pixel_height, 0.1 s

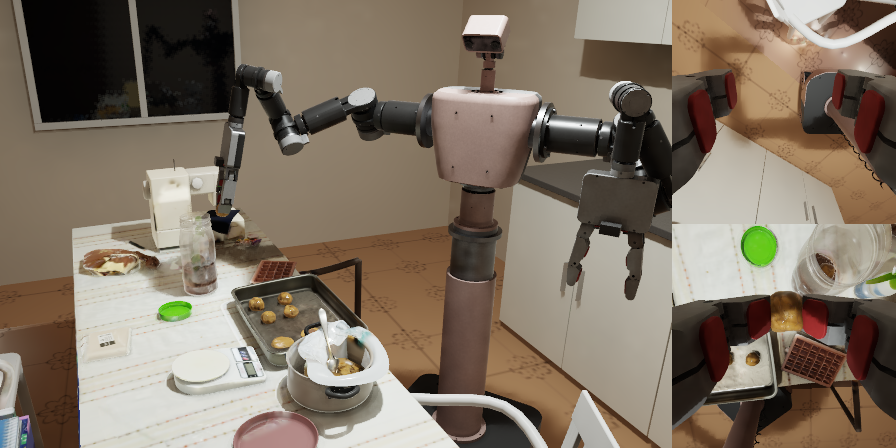R -352 586 1733, -20 98 -5, -28 -1 96, 20. L 603 595 1214, 0 100 1, -83 -1 56, 106. Base. Camera 885, 0 34 94, 100 0 0

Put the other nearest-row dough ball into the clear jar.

R208205307499503503499 L601287290 B500500500
